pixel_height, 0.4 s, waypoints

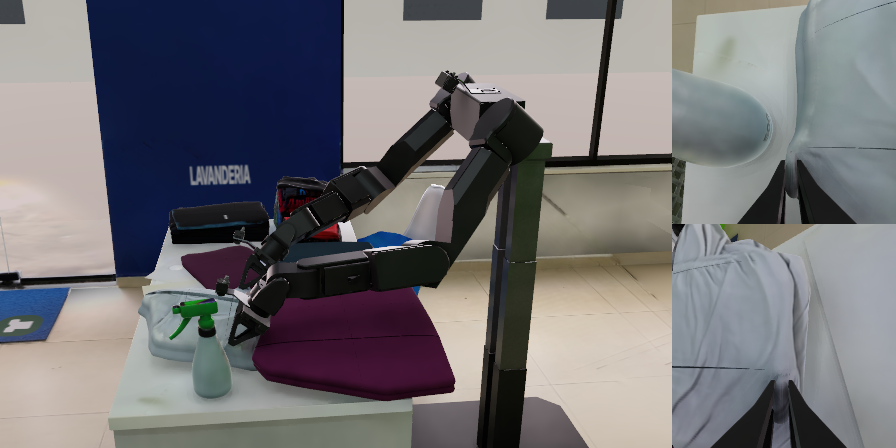R -232 772 1666, -62 62 -49, -12 54 83, 10. L -219 768 1384, -60 80 -4, -5 1 100, 9. Camera 853, 0 34 94, 100 0 0

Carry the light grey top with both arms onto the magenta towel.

R233249184495496528490 L221297184499501528491
